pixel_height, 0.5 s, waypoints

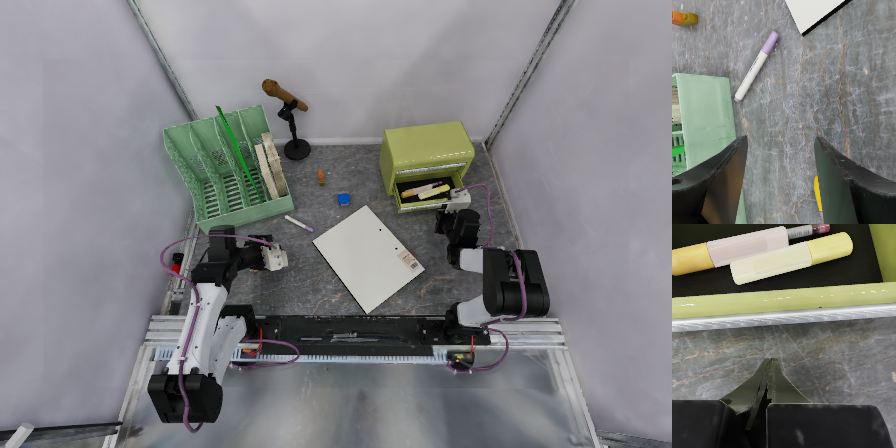R 317 888 532, -7 36 93, 100 5 5, 0. L -215 818 387, 63 57 52, 13 58 -80, 47. Camera 948, -3 87 49, 100 3 0

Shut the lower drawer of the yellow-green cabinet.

R432201057517493498500 L273247131500500500501
